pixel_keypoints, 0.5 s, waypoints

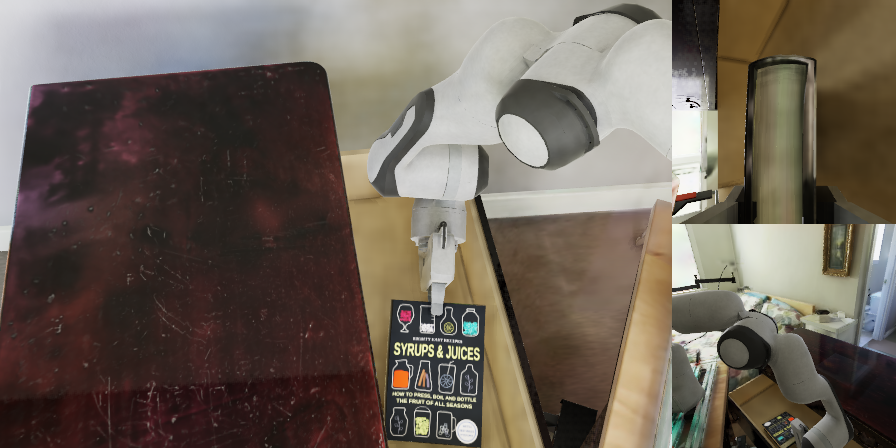R 158 135 1327, -6 98 -17, 3 18 98, 26. Camera 978, 0 -59 -81

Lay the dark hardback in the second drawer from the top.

R601521506599630515598631496
